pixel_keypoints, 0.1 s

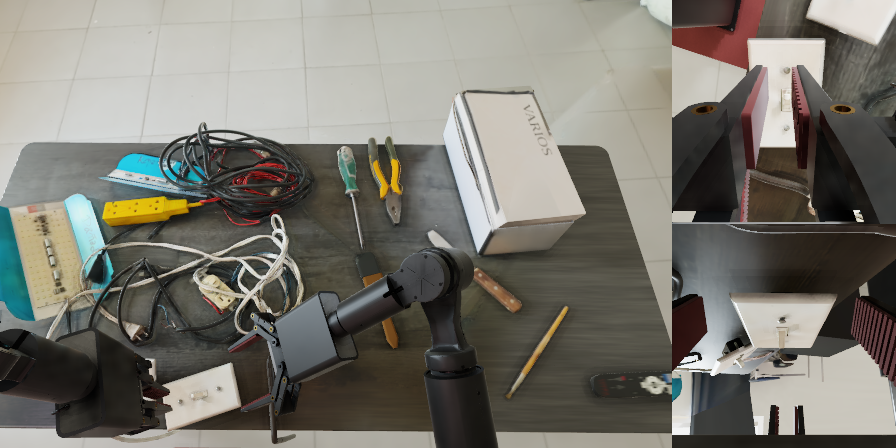R -150 242 688, -71 51 49, 31 85 -43, 84. L -247 248 613, 0 46 89, -32 -84 43, 14. Camera 764, 0 -45 -89

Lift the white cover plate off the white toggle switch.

R453691496396681498410785494 L291747506326742507330784503
